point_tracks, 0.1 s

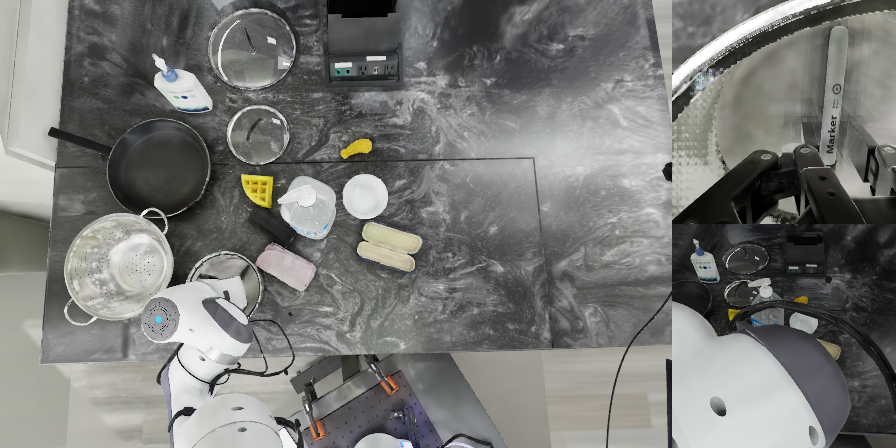R -261 163 921, 6 4 100, -86 -51 7, 23. Camera 957, 0 -13 -99
0: (214.4, 296.0, 0.801)
1: (239.9, 293.0, 0.920)
2: (225.9, 284.2, 0.923)

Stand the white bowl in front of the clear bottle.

0: (214.1, 296.4, 0.798)
1: (239.7, 293.4, 0.916)
2: (225.7, 284.6, 0.919)
